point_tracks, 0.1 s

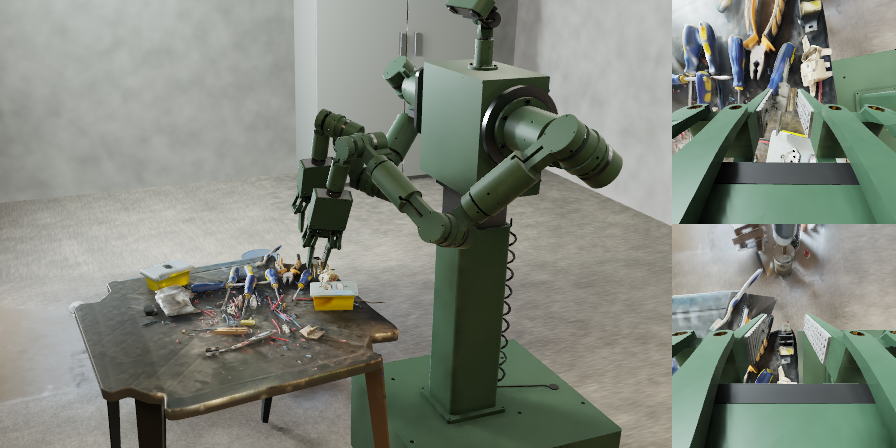R -71 4 2186, -12 77 63, 94 -12 32, 46. L -50 98 2009, -21 79 57, 97 7 25, 29. Camera 860, 0 -94 -34
0: (314.8, 191.0, 2.111)
1: (299.1, 226.8, 2.176)
2: (321.8, 224.0, 2.197)
10: (325.7, 225.0, 1.940)
11: (325.7, 262.9, 2.015)
12: (306.9, 261.7, 2.003)

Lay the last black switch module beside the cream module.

0: (314.8, 191.0, 2.111)
1: (298.9, 226.8, 2.176)
2: (322.0, 223.9, 2.197)
10: (326.2, 228.5, 1.945)
11: (325.4, 266.0, 2.020)
12: (308.7, 265.1, 2.009)
